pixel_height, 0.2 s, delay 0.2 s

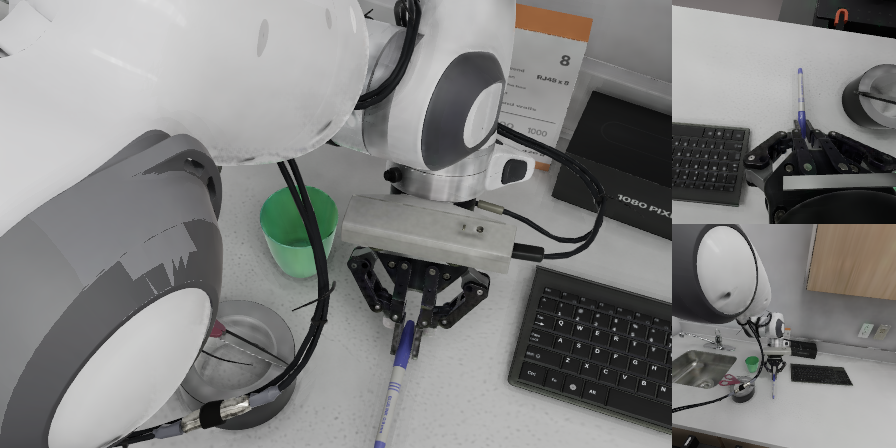R 68 744 403, -11 89 -44, -96 2 26, 15. Camera 789, 0 81 59, 100 0 0

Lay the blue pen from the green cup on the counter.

R410348032497497501485
